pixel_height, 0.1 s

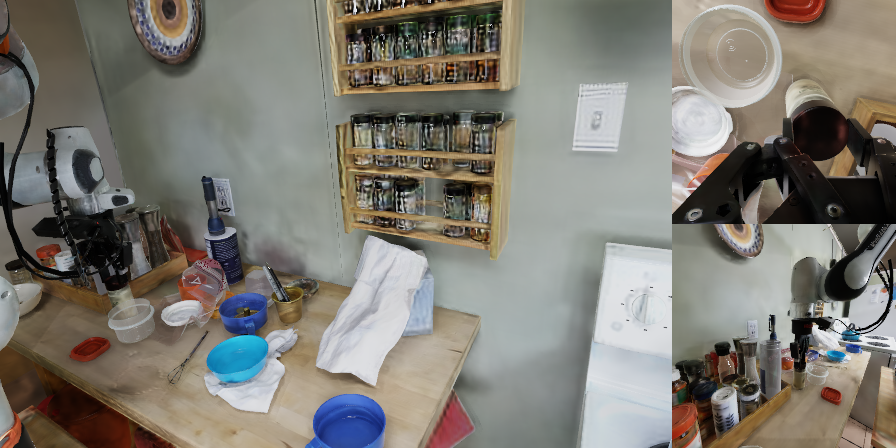R -552 435 886, 1 100 0, -95 1 33, 47. Camera 547, -3 36 93, 100 8 0

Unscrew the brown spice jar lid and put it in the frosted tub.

R116282102499436501460
